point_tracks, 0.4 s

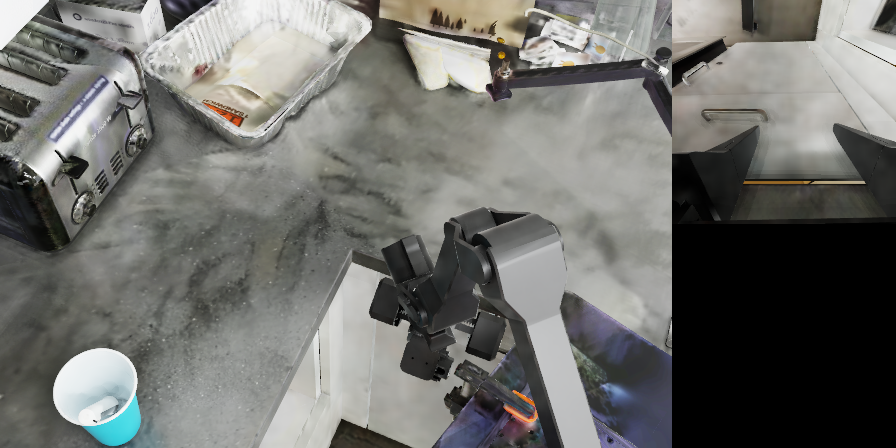R 157 144 1239, 19 17 97, -92 -31 24, 86. Camera 1022, 0 -57 -82
0: (434.5, 315.9, 1.123)
1: (475.0, 333.0, 1.226)
2: (407.6, 308.7, 1.251)

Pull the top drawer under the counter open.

0: (440.1, 320.6, 1.140)
1: (482.2, 334.3, 1.242)
2: (415.3, 311.3, 1.269)
